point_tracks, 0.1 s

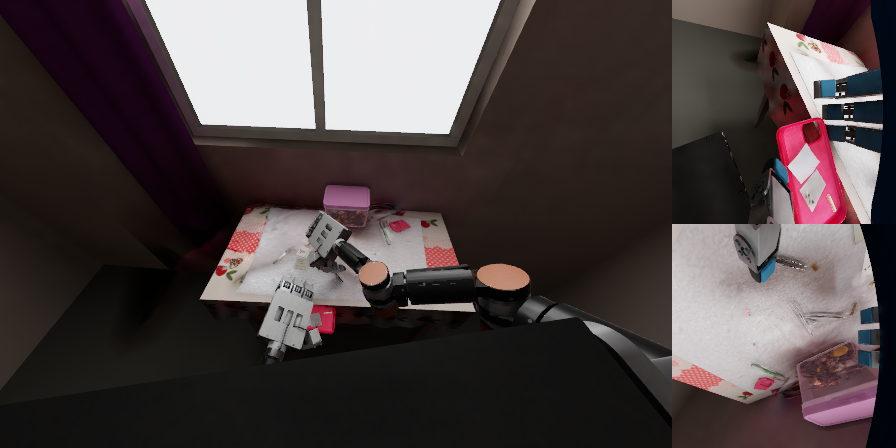R 7 99 782, 59 41 70, 15 79 -60, 141, tips -103 -34 149, -165 -202 126, -134 -218 126, -104 -235 124. L -120 279 675, -37 51 78, -26 -86 44, 63, tips -101 51 143, -116 141 143, -85 153 141, -46 146 129. Base. Head -8 49. Camera 706, 0 -66 -75
0: (315.2, 240.3, 0.699)
1: (334.5, 233.8, 0.830)
2: (342.0, 274.6, 0.735)
3: (-0.103, -0.034, 0.149)
4: (-0.165, -0.202, 0.126)
5: (-0.134, -0.218, 0.126)
6: (-0.104, -0.235, 0.124)
10: (306.4, 309.5, 0.582)
11: (293.1, 304.3, 0.693)
12: (298.1, 333.5, 0.656)
13: (-0.101, 0.051, 0.143)
14: (-0.116, 0.141, 0.143)
15: (-0.085, 0.153, 0.141)
16: (-0.046, 0.146, 0.129)
base: (0.000, 0.000, 0.000)
head: (-0.143, 0.849)

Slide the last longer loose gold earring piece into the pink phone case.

0: (315.2, 240.6, 0.700)
1: (334.5, 234.1, 0.832)
2: (342.0, 275.0, 0.736)
3: (-0.102, -0.034, 0.149)
4: (-0.165, -0.202, 0.125)
5: (-0.134, -0.218, 0.125)
10: (306.4, 309.5, 0.582)
11: (293.2, 304.7, 0.693)
12: (298.0, 333.0, 0.657)
13: (-0.100, 0.051, 0.143)
14: (-0.116, 0.142, 0.143)
16: (-0.046, 0.145, 0.129)
base: (0.000, 0.000, 0.001)
